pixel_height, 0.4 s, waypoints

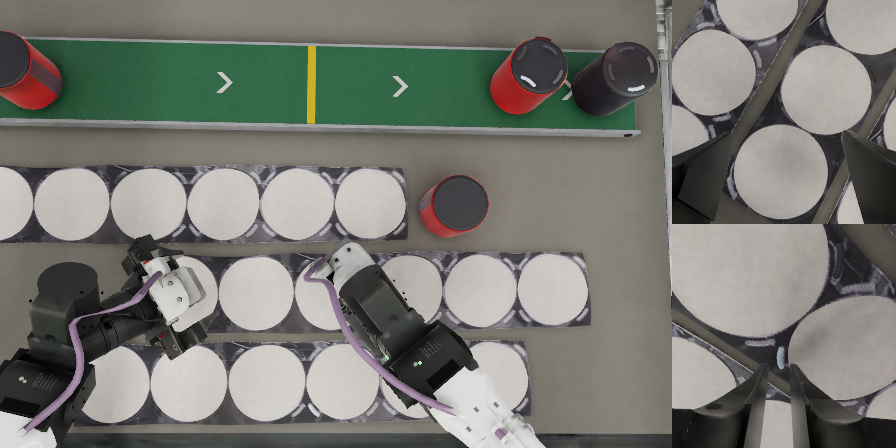R 89 845 -52, -21 94 25, 77 0 64, 19. L -164 788 -5, 70 58 41, 51 0 -86, 91. Camera 878, 3 99 10, 100 -3 0

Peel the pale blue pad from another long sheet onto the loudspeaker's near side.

R376314022500500500499 L177289076500500500446
